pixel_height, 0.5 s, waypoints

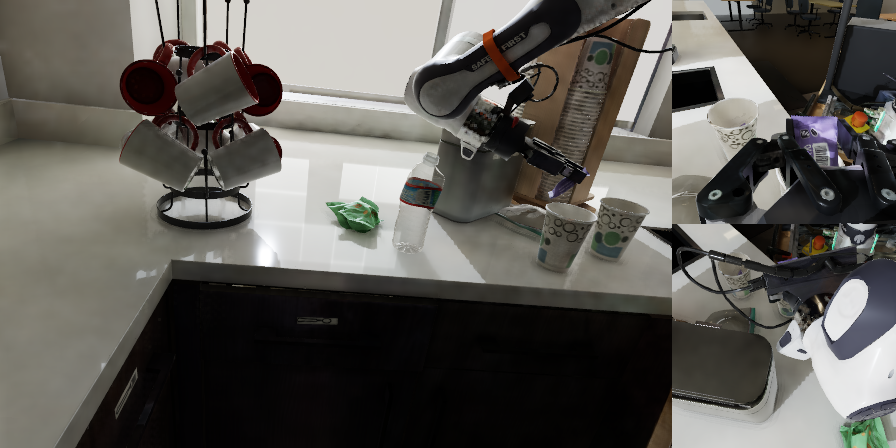R 459 199 760, 88 30 -37, -38 -3 -92, 47. Camera 385, 4 41 91, 99 -11 0

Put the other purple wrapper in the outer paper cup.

R585204134504496501499
